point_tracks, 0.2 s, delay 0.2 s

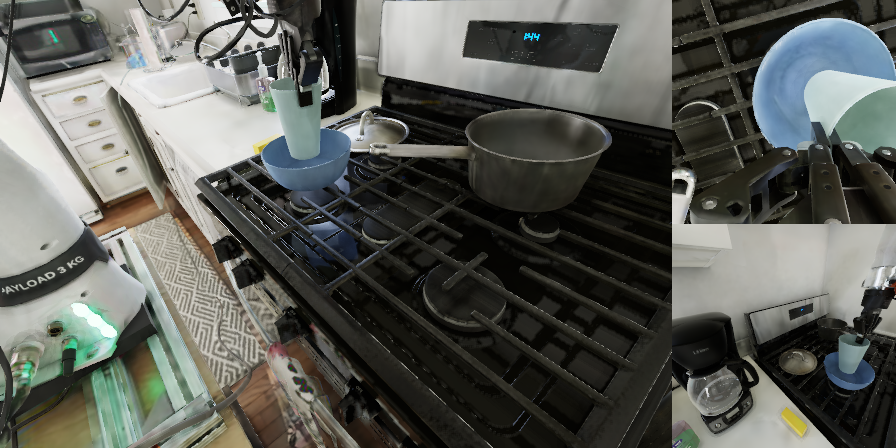R -51 -203 539, 4 70 71, -40 -64 65, 4. Camera 371, -12 -78 -62
0: (294.8, 10.9, 0.454)
1: (306.7, 100.2, 0.532)
2: (301.6, 94.3, 0.547)

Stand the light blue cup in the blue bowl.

0: (298.3, 38.4, 0.470)
1: (311.3, 120.3, 0.549)
2: (307.0, 115.1, 0.562)
